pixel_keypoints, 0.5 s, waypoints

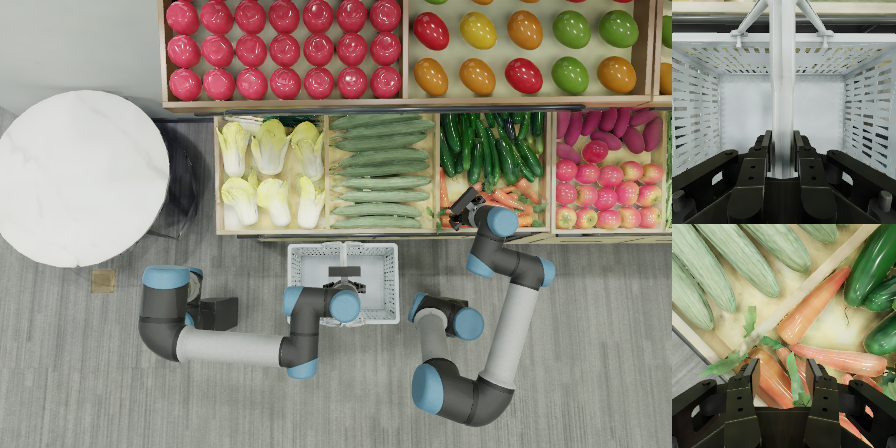R 409 -43 1307, -11 -13 98, 68 -73 -2, 41. L 25 193 1241, 0 -4 100, 100 -1 0, 17. Camera 1651, 0 -14 -99

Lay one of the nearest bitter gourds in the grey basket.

R616464525596471522597449518 L508602500511590500505590500
